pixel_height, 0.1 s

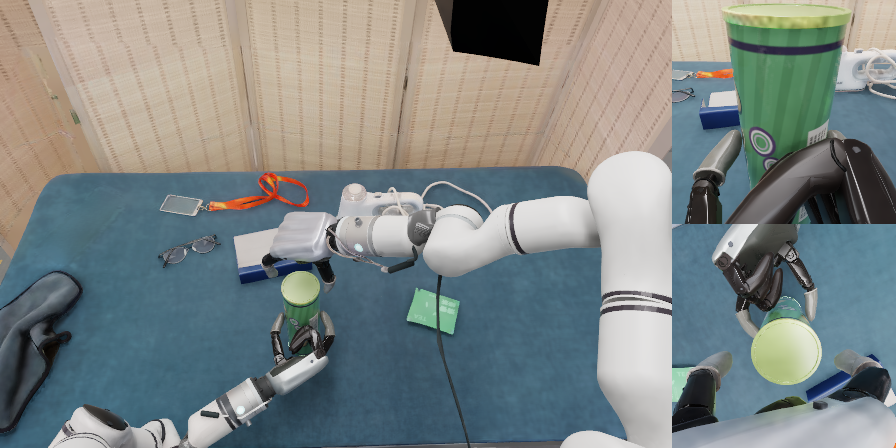R -47 709 484, 0 100 0, -95 0 32, 84, tips 13 76 139, 6 147 157, -7 76 90, -25 81 80, -43 81 72. L -49 825 474, -3 16 99, 100 -1 3, 65, tips 15 81 134, 32 133 151, 30 76 89, 42 82 72, 60 82 66. Camera 937, 1 76 65, 100 -2 0

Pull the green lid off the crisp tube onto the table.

R301281217500500500499 L303320106498501501455t500500500i500500500
